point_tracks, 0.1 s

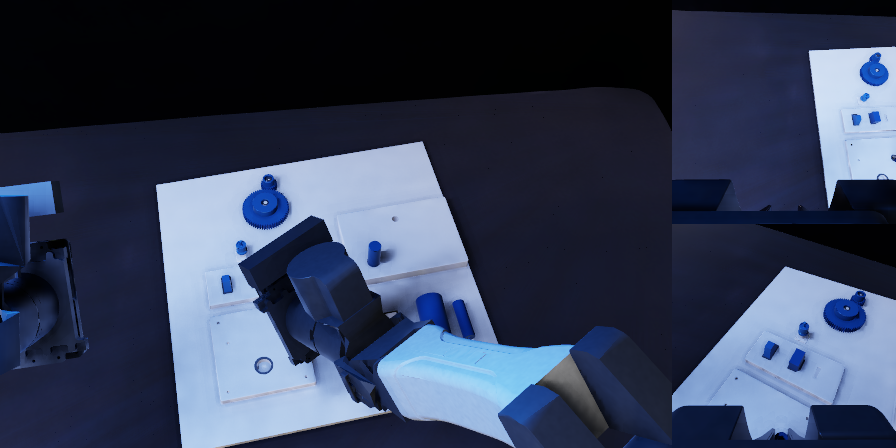R -59 116 868, -53 -18 83, 76 -52 38, 9. L -258 106 698, -10 -6 99, 99 -13 10, 23. Camera 823, 0 -58 -82
0: (341.0, 357.1, 0.769)
1: (275.6, 331.1, 0.863)
2: (295.5, 316.6, 0.874)
10: (19.6, 369.9, 0.579)
11: (83.4, 333.9, 0.700)
12: (36.7, 340.6, 0.696)

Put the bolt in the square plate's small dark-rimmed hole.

0: (341.0, 354.9, 0.772)
1: (279.5, 327.2, 0.868)
2: (292.9, 317.3, 0.876)
10: (19.6, 369.9, 0.579)
11: (83.2, 333.9, 0.700)
12: (36.4, 340.6, 0.696)
